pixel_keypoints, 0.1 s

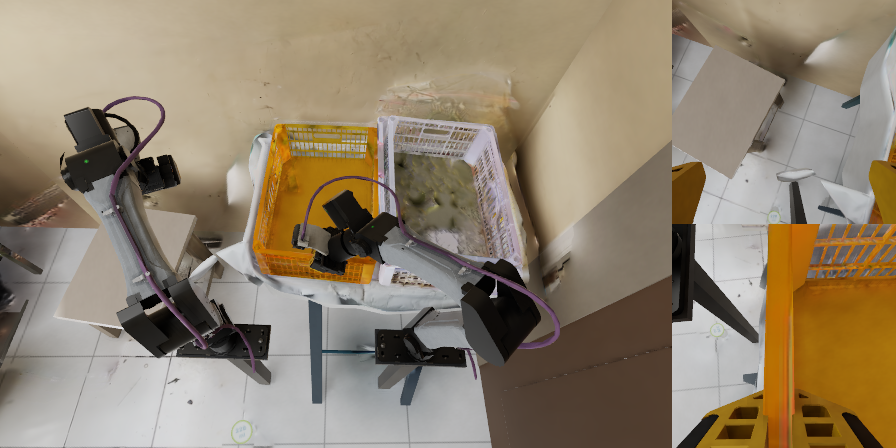R -51 83 880, -63 34 70, 11 -85 51, 6. L -395 -89 783, -21 -5 98, 94 -29 19, 93. Camera 933, 2 -49 -87

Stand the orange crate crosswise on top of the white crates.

R511507404474538416475526413 L290429500339424501279447499
